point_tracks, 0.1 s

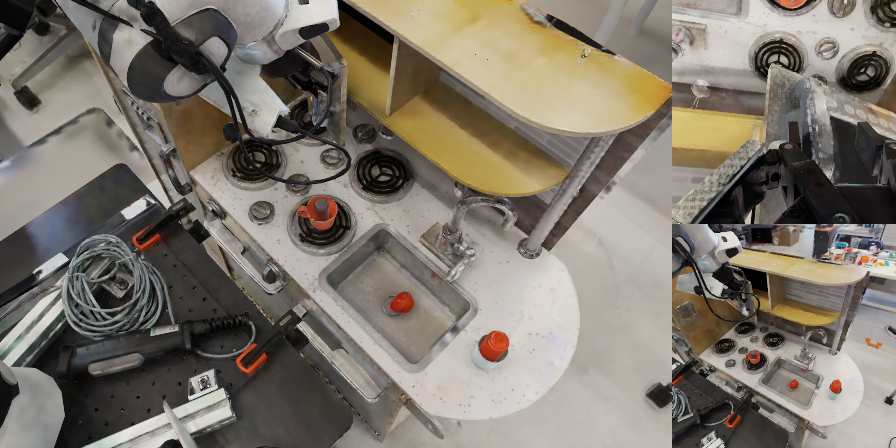R -37 -188 741, 24 17 96, -80 -52 29, 46. Camera 897, 0 -50 -87
0: (279.6, 47.6, 0.626)
1: (327.9, 99.8, 0.731)
2: (290.7, 78.8, 0.751)

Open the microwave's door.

0: (275.7, 48.6, 0.621)
1: (327.6, 103.8, 0.725)
2: (283.8, 79.6, 0.747)
